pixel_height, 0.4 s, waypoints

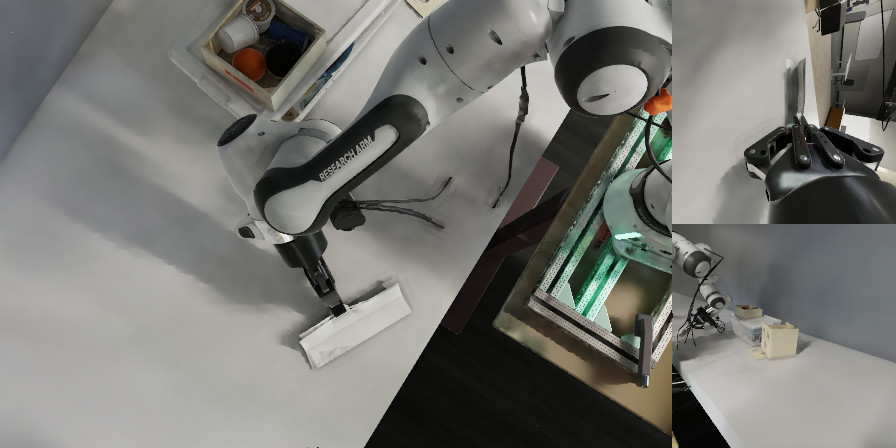R 3 1193 13, 40 60 -70, 26 -80 -54, 8. Camera 1221, 0 99 12, 100 0 0

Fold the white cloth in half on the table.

R332303033499500503492
